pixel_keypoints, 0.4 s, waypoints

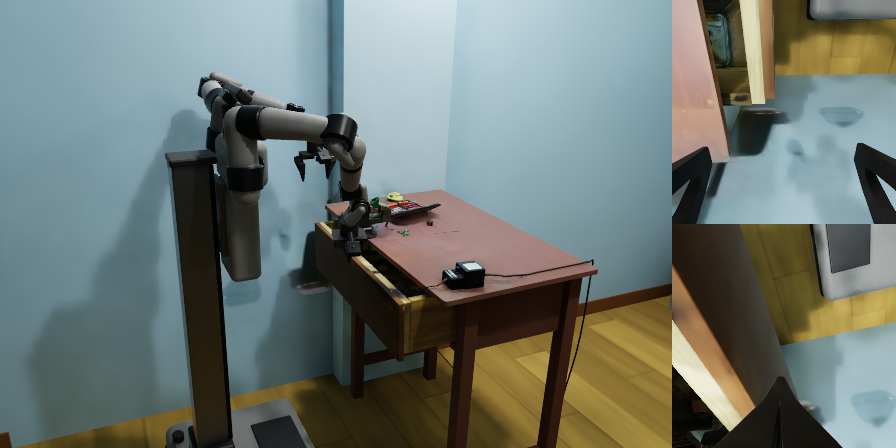R 39 109 1840, -1 87 49, -99 5 -11, 0. L -73 -167 2100, 0 94 35, -93 13 -35, 89. Camera 722, 0 -94 -34

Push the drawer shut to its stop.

R511491491520542492501543490 L479380500465432500494428500
